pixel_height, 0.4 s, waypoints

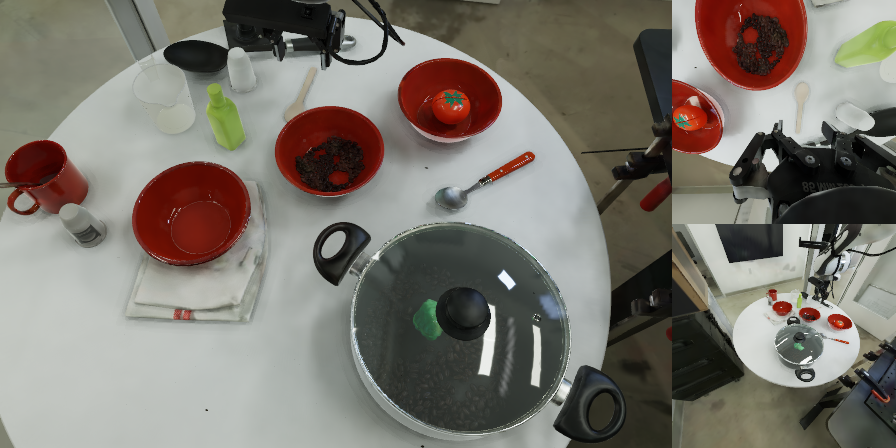R -63 585 595, 1 100 -1, -96 1 28, 70. Camera 667, -2 89 46, 100 2 0

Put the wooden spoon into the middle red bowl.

R301078042501501501501
